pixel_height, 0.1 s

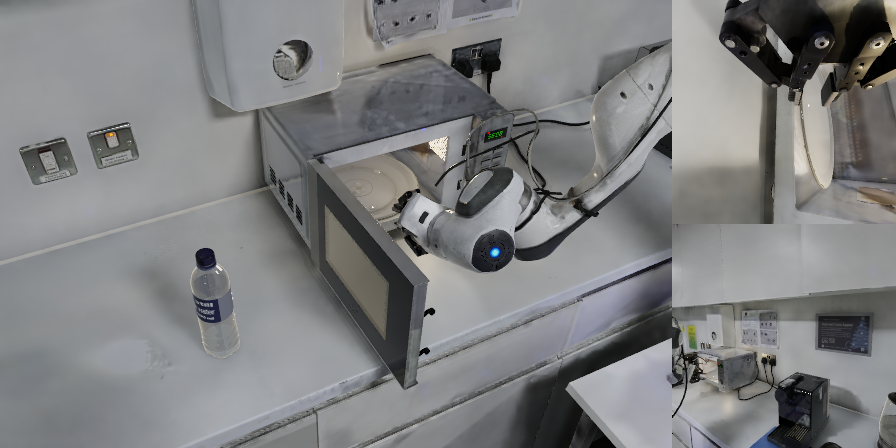R 124 795 992, -33 45 83, -18 -89 42, 28. Camera 877, 0 63 77, 100 1 0

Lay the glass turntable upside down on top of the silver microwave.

R393221067497495500499
